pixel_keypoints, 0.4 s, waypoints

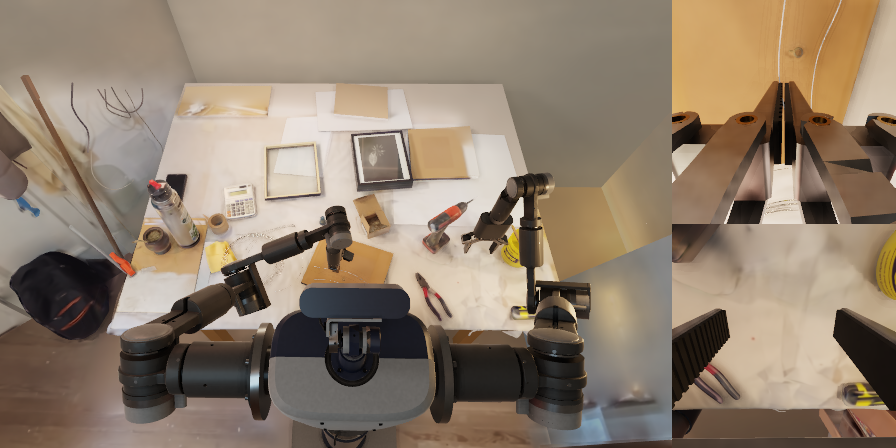R 463 89 1330, 1 55 84, 100 2 -2, 75. L 0 148 1355, 0 52 85, -27 82 -50, 1. Camera 1293, -1 -52 -85

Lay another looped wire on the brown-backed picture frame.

R652511500 L500543508500570510501565506
